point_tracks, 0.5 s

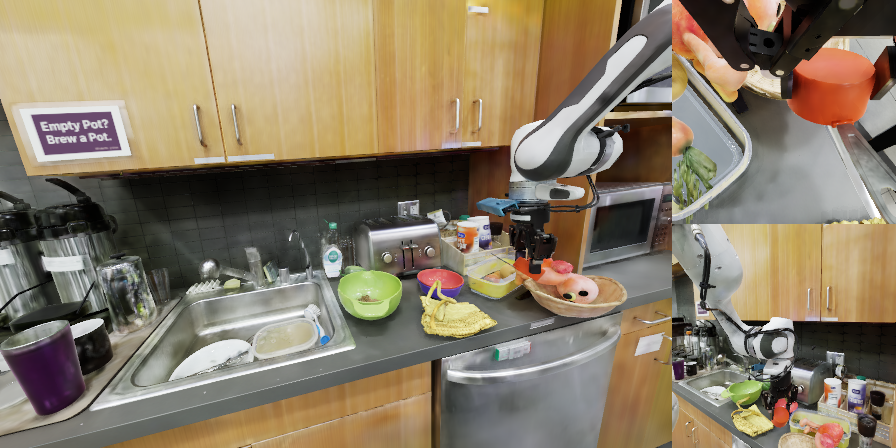R 492 107 589, 8 98 16, -21 18 -96, 59. Camera 409, -8 -98 -21
0: (529.4, 219.7, 0.569)
1: (518.6, 260.6, 0.627)
2: (536.6, 271.4, 0.551)

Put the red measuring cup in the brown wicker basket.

0: (565.4, 218.3, 0.564)
1: (554.2, 261.3, 0.607)
2: (566.0, 267.1, 0.569)
